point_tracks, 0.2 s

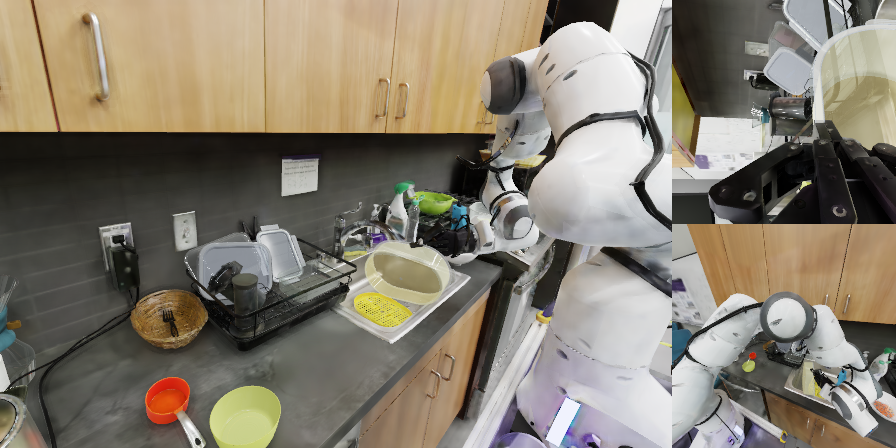R 229 65 948, -99 10 0, 9 91 41, 4. Camera 547, 6 -95 -32
0: (455.1, 242.1, 0.948)
1: (414.3, 242.7, 0.943)
2: (414.2, 249.8, 0.953)

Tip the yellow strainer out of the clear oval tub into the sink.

0: (469.1, 238.7, 0.904)
1: (427.2, 240.7, 0.894)
2: (426.5, 246.5, 0.905)
